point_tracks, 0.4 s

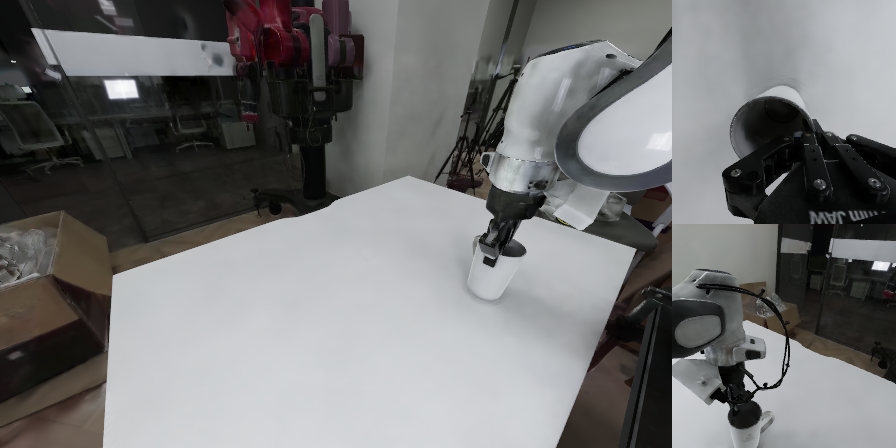R 312 71 484, 8 83 55, -77 40 -50, 6. Camera 426, -1 -86 -51
0: (509.8, 207.5, 0.419)
1: (494.1, 256.5, 0.491)
2: (488.4, 262.6, 0.478)

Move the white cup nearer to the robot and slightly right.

0: (519.3, 192.9, 0.404)
1: (501.0, 246.3, 0.475)
2: (496.5, 251.0, 0.465)
